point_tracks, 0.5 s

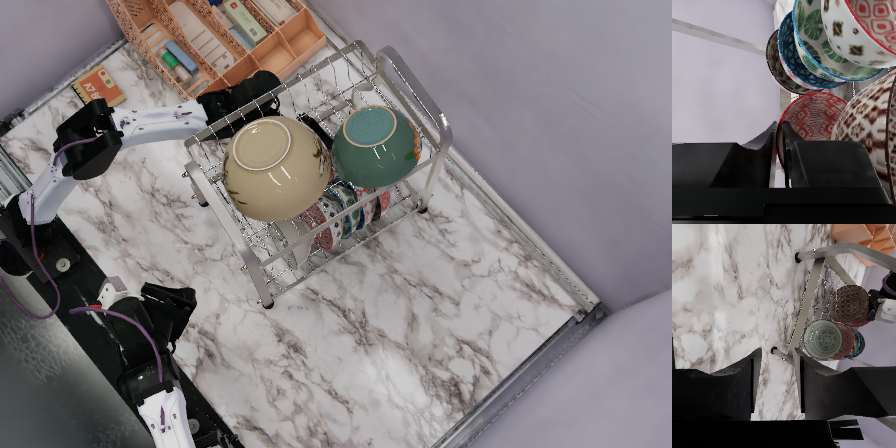R -288 143 1431, -3 -52 86, 47 -76 -44, 39. L -14 -151 1539, 83 55 14, -45 49 74, 9. Camera 1592, 0 -25 -97
0: (171.5, 342.5, 1.328)
1: (175.4, 311.9, 1.444)
2: (187.3, 289.2, 1.418)
10: (278.9, 114.6, 1.522)
11: (325.8, 152.8, 1.550)
12: (332.3, 144.4, 1.528)

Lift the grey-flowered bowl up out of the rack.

0: (171.5, 342.5, 1.328)
1: (175.4, 311.8, 1.444)
2: (187.3, 289.3, 1.418)
10: (275.9, 120.1, 1.522)
11: (327.3, 152.5, 1.538)
12: (329.9, 148.0, 1.520)
